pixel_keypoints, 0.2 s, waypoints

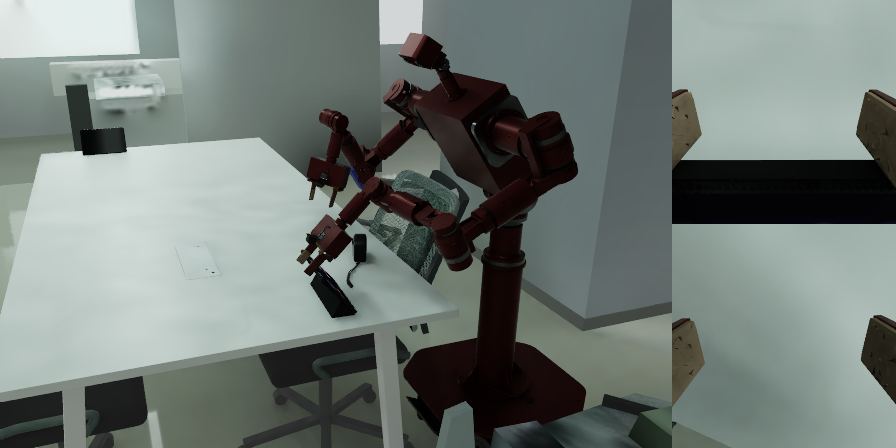R -51 -85 2320, -24 94 25, -86 -32 39, 74. L -83 112 1794, -65 75 6, -30 -33 90, 74. Camera 839, 0 -94 -34

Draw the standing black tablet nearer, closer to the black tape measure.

R494416500497471500475458500 L502511503470551502480570502
